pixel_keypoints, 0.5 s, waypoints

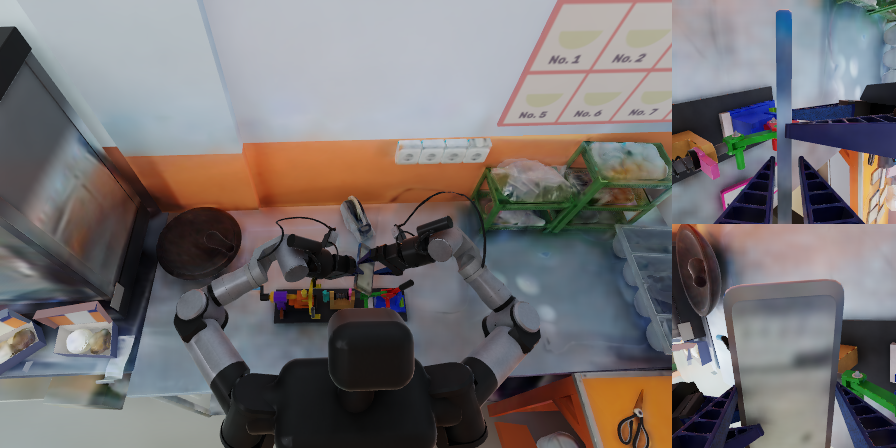R 101 138 1217, -72 24 65, 68 47 56, 78. L 71 153 1189, 70 20 69, 71 -29 -64, 21. Camera 1320, 1 -53 -85

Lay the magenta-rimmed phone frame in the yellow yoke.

R562554499526559509537569490 L490565486524569484512574489
